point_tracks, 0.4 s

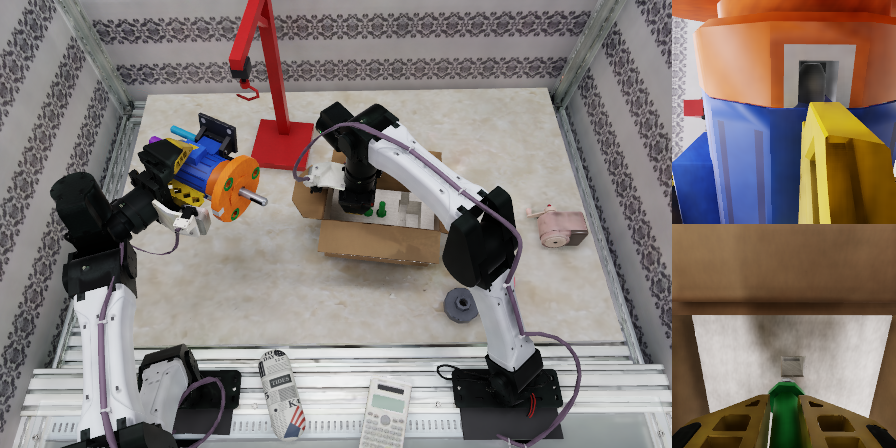R 39 -44 959, -5 43 90, 13 -89 44, 12. L -238 -89 774, 59 -62 51, -5 60 80, 86. Camera 956, -2 -49 -87
0: (361.1, 170.9, 0.851)
1: (354.3, 209.5, 0.952)
2: (356.1, 195.7, 0.966)
10: (131.1, 214.5, 0.713)
11: (196.6, 190.7, 0.817)
12: (183.9, 145.8, 0.732)

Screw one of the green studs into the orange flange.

0: (362.0, 170.1, 0.850)
1: (354.2, 204.6, 0.955)
2: (355.3, 195.9, 0.964)
10: (131.1, 214.5, 0.713)
11: (194.4, 183.0, 0.800)
12: (186.5, 155.1, 0.748)
